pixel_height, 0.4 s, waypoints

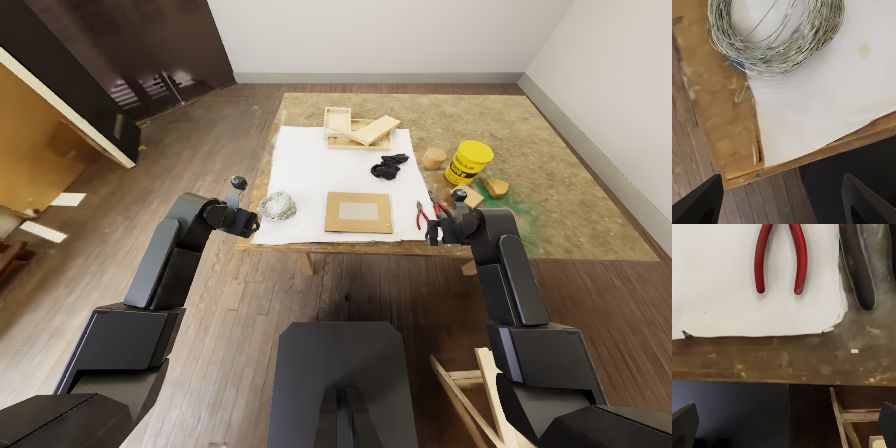R 315 518 259, 0 96 29, 100 0 0, 99. L -254 495 290, 13 93 35, 94 0 -34, 65. Base. Camera 617, 0 86 50, 100 0 0

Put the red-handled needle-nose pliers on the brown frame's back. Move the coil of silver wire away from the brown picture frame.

R445237099500501500500 L247224120500500500501 B519503500
